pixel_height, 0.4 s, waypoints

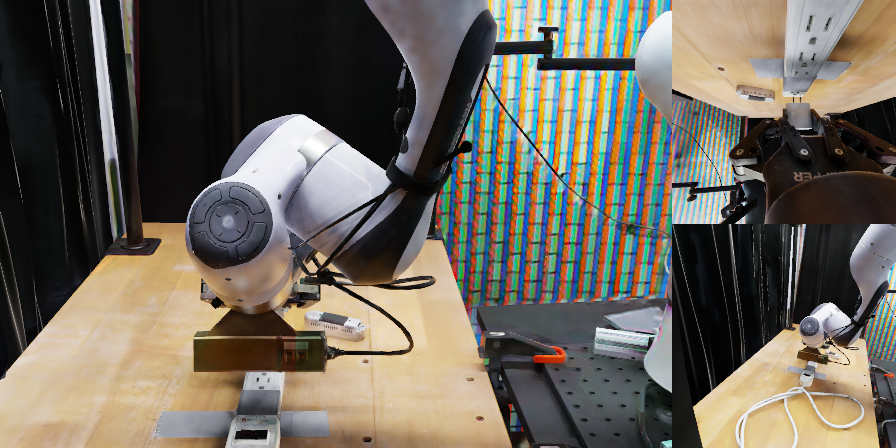R -87 393 804, 0 60 80, -100 -1 0, 42. Camera 468, 0 34 94, 100 0 0

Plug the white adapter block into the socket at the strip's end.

R275304073498500499460
